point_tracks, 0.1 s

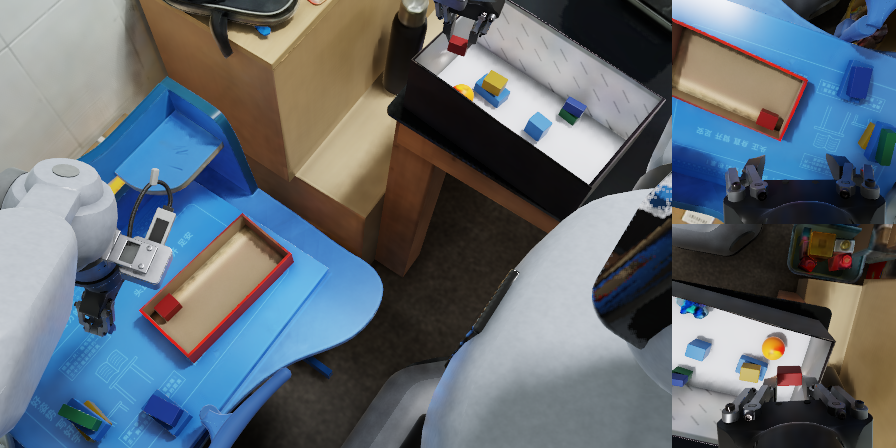R 185 -273 944, 7 27 96, -90 -39 18, 28. L -284 106 844, -12 40 91, -28 87 -41, 69. Camera 912, 0 -41 -91
0: (470.5, -9.0, 0.828)
1: (474.9, 46.4, 0.940)
2: (444.9, 35.6, 0.948)
10: (103.8, 274.7, 0.735)
11: (108.8, 335.2, 0.825)
12: (137.1, 273.6, 0.862)

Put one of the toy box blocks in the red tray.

0: (448.9, -16.6, 0.808)
1: (453.3, 39.5, 0.920)
2: (427.0, 31.2, 0.926)
10: (89.8, 272.9, 0.707)
11: (100.4, 339.0, 0.795)
12: (121.3, 273.0, 0.834)
